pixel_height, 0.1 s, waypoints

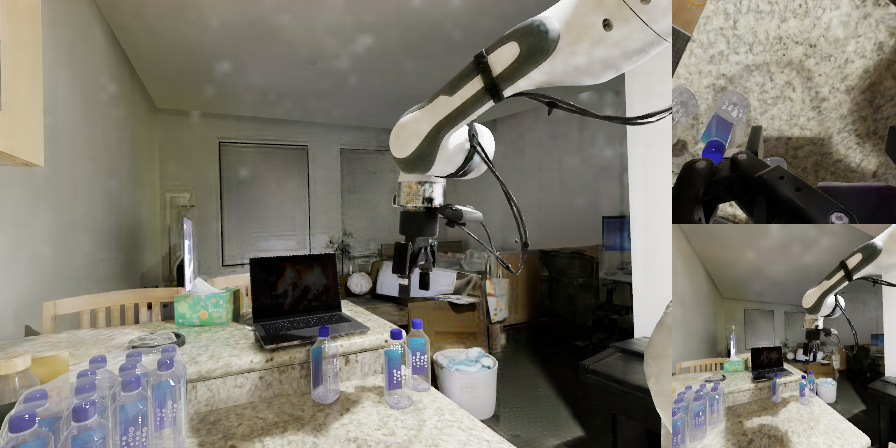R 150 138 644, -7 100 4, -61 -2 -79, 89. Camera 439, 0 -1 100, 100 3 0

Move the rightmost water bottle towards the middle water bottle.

R415295291
